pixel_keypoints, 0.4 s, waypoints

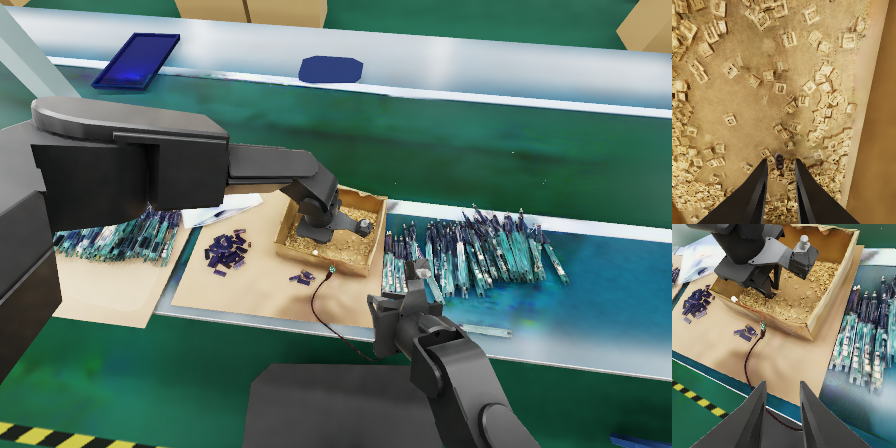R 71 125 492, -37 -24 90, 93 -6 36, 26. L -33 28 669, -1 50 87, -31 82 -48, 21. Base. Camera 620, 0 -49 -87

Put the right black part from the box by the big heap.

R589678502529617498555609502 L483476504483529506488511501
